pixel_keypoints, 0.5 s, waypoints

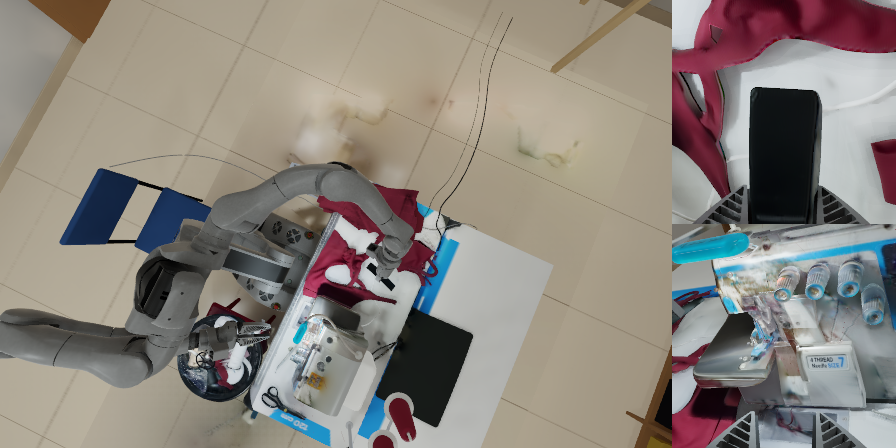R -282 432 996, 86 8 50, -19 96 18, 33. L 204 234 1117, 1 51 86, 63 -67 39, 39. Camera 1206, 0 -7 -100

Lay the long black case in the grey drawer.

R399666500431649499430670501 L549563500547572498542583503
